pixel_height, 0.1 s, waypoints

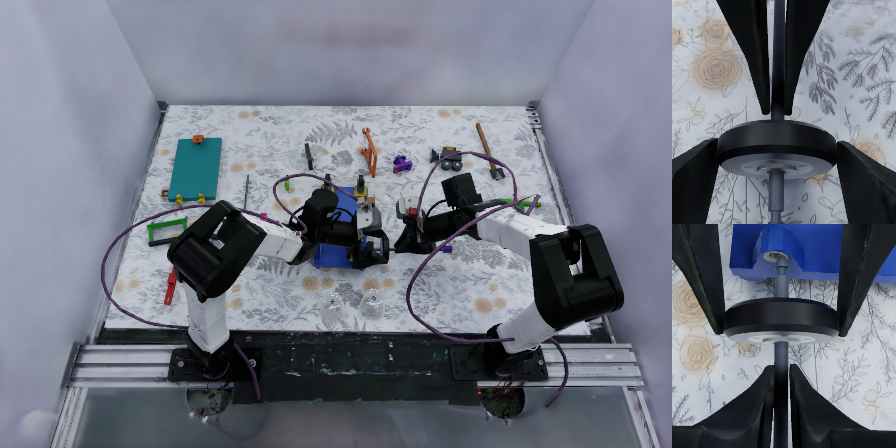R 138 871 446, -86 50 0, 0 1 100, 8. L 103 870 446, 96 27 0, 0 -1 -100, 63. Camera 937, -1 86 50, 100 1 0

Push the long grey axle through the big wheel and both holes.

R398247067501500500492 L383247066499501500516
